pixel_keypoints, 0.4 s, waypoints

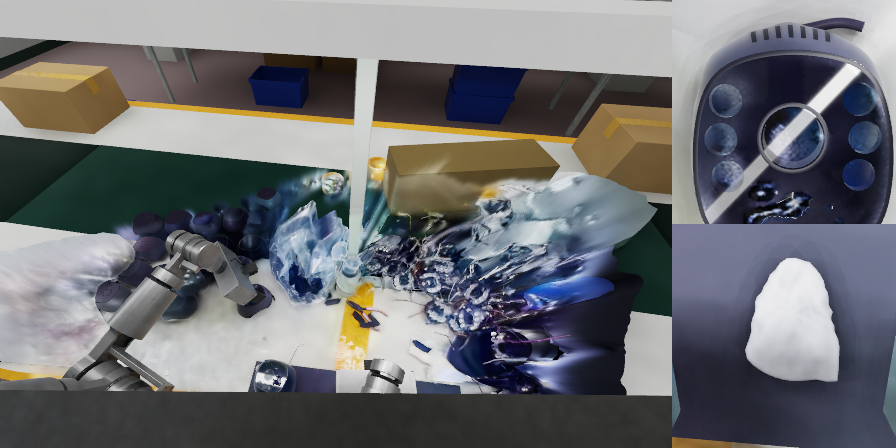R 74 388 668, -1 58 81, 100 3 0, 53. L -236 175 815, 28 49 83, 56 62 -55, 81. Base. Camera 808, 0 -66 -75

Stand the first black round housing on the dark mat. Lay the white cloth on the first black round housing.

R536748534517758528544759527 L395582537426624530412581534 B500500500
